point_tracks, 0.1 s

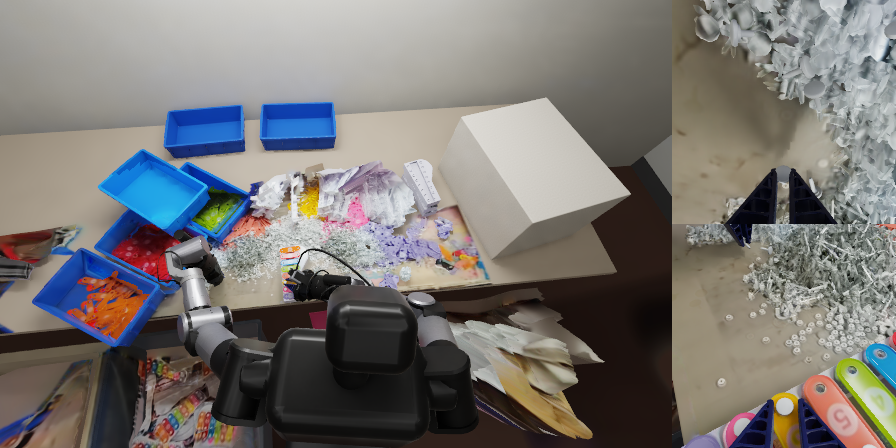R -193 226 1282, -84 -3 54, 32 -83 46, 17. L -451 207 1309, 5 44 90, -48 -78 41, 10. Camera 1284, 2 -48 -88
0: (311.3, 286.2, 1.218)
1: (284.6, 286.5, 1.274)
2: (288.4, 277.7, 1.291)
10: (210.4, 266.4, 1.201)
11: (221.1, 273.1, 1.315)
12: (223.6, 279.4, 1.302)

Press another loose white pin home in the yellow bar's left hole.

0: (311.0, 285.6, 1.209)
1: (283.8, 286.8, 1.262)
2: (288.3, 276.3, 1.283)
10: (211.1, 264.2, 1.173)
11: (222.6, 270.9, 1.287)
12: (224.1, 275.4, 1.279)
